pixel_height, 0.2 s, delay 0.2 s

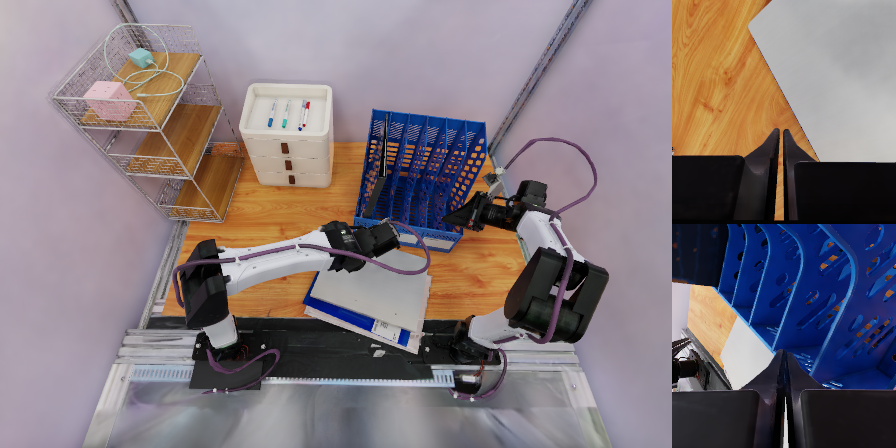R 305 700 436, -72 41 56, 61 76 22, 0. L 15 713 339, 9 82 57, 52 45 -73, 0. Camera 860, -1 86 51, 100 1 0

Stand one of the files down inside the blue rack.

R448217162500498501500 L351246163505500489500
